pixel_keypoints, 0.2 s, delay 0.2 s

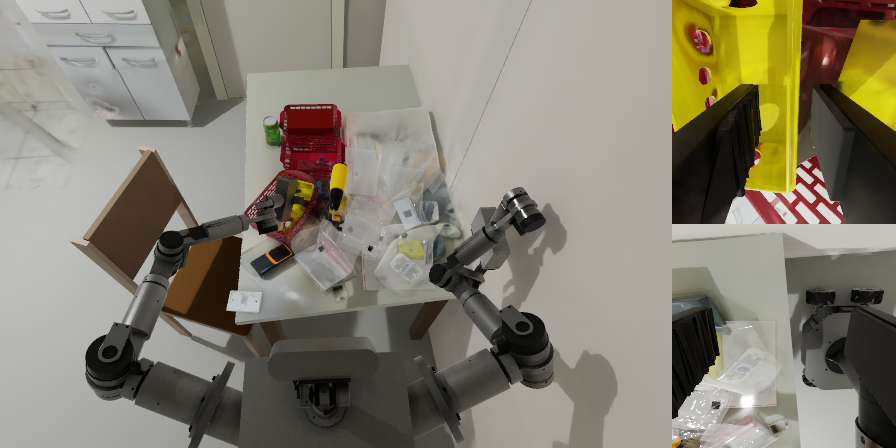R 405 105 1129, -1 57 82, 3 82 -57, 72. L -148 -104 1416, 21 -16 96, -22 95 20, 28. Camera 1242, 1 -53 -85

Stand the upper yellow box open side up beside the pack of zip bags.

R652521500635534500642575500 L449462502459465501461451502
